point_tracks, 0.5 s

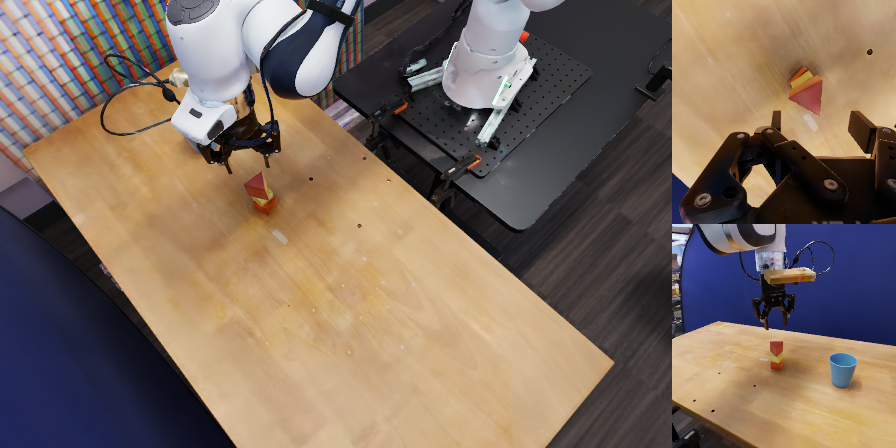R -164 -110 842, 2 45 89, 98 -18 7, 67. Camera 861, -1 -45 -89
0: (234.4, 123.3, 0.735)
1: (225.3, 169.1, 0.839)
2: (271.4, 161.2, 0.845)

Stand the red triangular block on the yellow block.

0: (235.2, 121.9, 0.734)
1: (225.9, 167.7, 0.837)
2: (271.9, 159.9, 0.844)
